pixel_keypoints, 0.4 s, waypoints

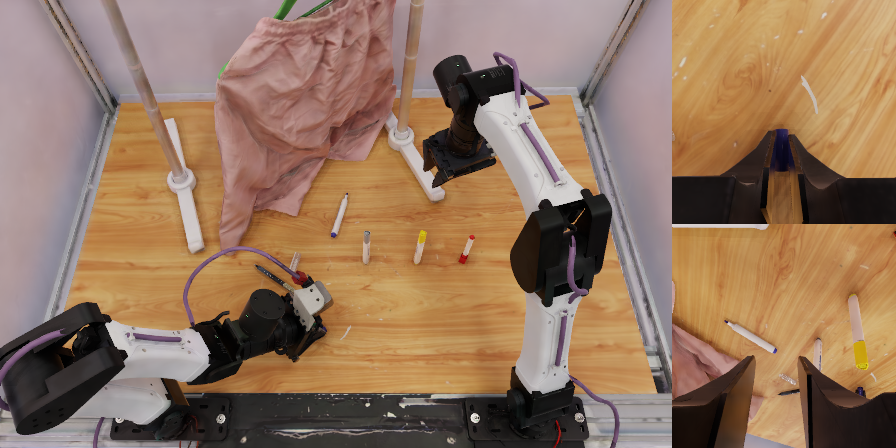R 182 -92 971, 5 33 94, 35 88 -33, 34. L -31 194 990, 75 -11 66, 53 69 -49, 11. Camera 979, -3 -50 -86

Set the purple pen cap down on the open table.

R609378500594409499604442501 L432678500491661495486647490
